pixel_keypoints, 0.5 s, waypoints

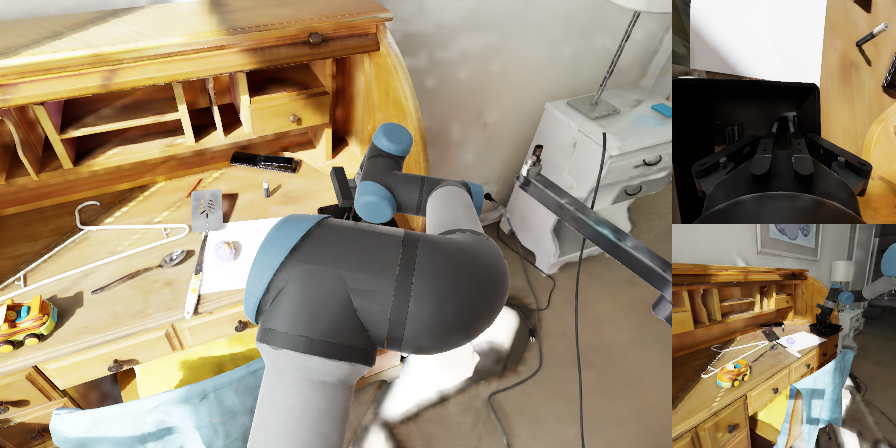R 34 -5 1049, -27 55 79, -24 -84 50, 16. Camera 759, 1 -72 -70

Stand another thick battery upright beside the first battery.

R526452499514508495515495495
